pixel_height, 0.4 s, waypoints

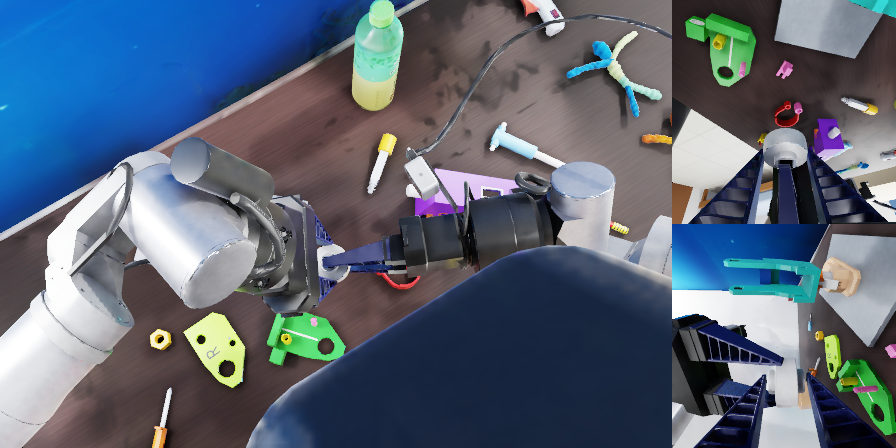R -4 737 176, -99 13 -6, 12 99 8, 42. L -10 727 174, 37 92 11, -8 -9 99, 44. Camera 878, 0 96 29, 100 0 0

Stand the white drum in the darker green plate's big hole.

R350263142500500499502 L327281131499510503456
